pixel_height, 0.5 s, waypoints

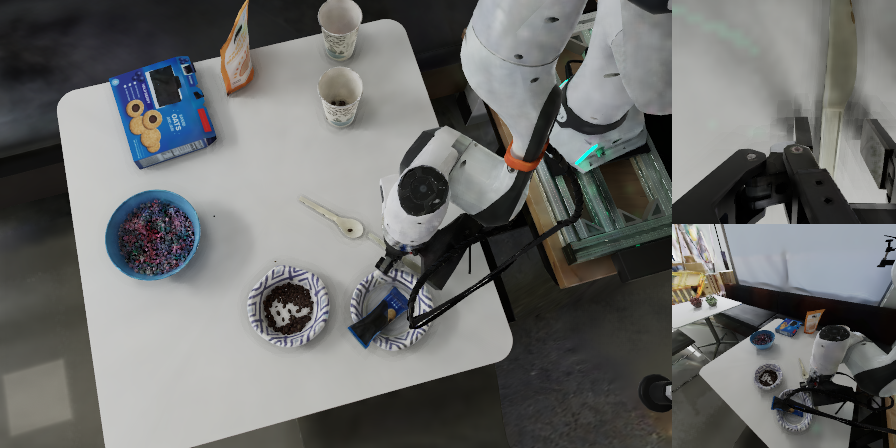R 115 1111 281, -1 100 0, -58 0 -81, 34. Camera 1126, 0 96 29, 100 0 0

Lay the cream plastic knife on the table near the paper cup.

R398253012500500500496
